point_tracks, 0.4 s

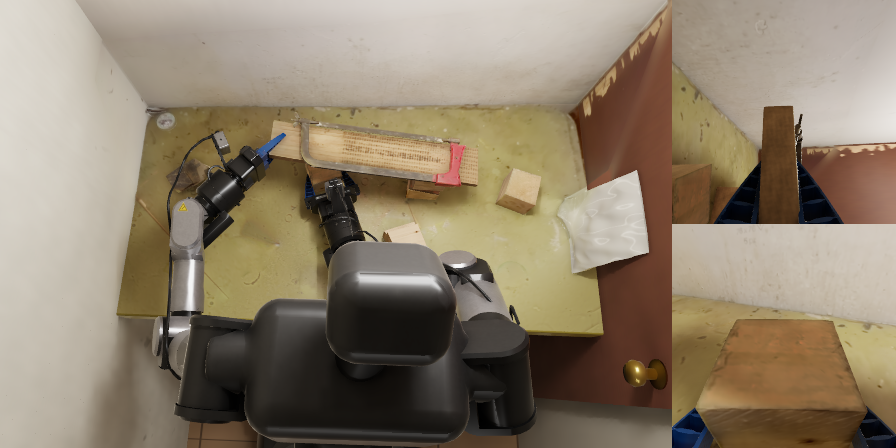R -30 -130 1331, -28 -82 50, 96 -28 9, 80. L -128 -197 1194, 67 -70 25, 6 -29 -96, 21. Camera 1275, 0 -30 -96
0: (337.4, 211.5, 1.271)
1: (306.1, 179.8, 1.326)
2: (342.6, 169.6, 1.335)
10: (245.1, 174.6, 1.164)
11: (281.2, 136.5, 1.175)
12: (281.9, 144.3, 1.214)

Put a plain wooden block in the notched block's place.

0: (337.5, 211.6, 1.271)
1: (302.5, 180.9, 1.326)
2: (346.6, 168.7, 1.337)
10: (245.2, 174.7, 1.164)
11: (281.5, 138.6, 1.185)
12: (281.8, 142.4, 1.204)
